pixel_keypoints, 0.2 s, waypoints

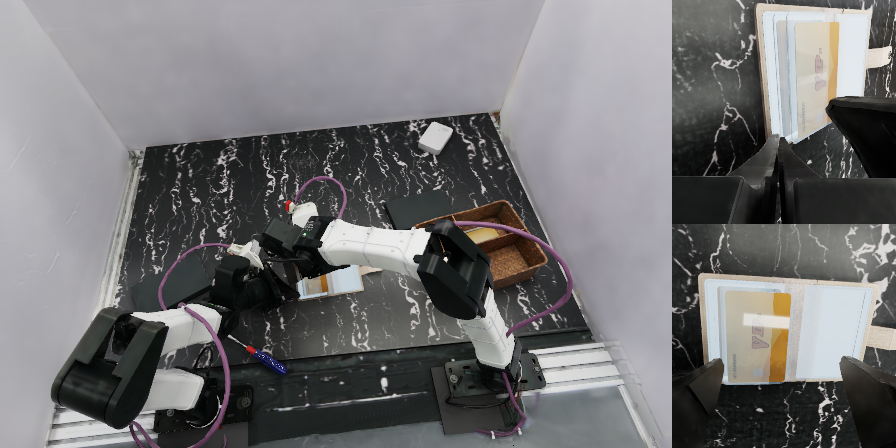R -38 99 915, 2 4 100, 95 -30 0, 89. L -101 162 930, 57 -17 80, 68 -45 -58, 0. Camera 891, -2 -54 -84

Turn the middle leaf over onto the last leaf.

R480569501464573502505553501 L420625499459597498455602498
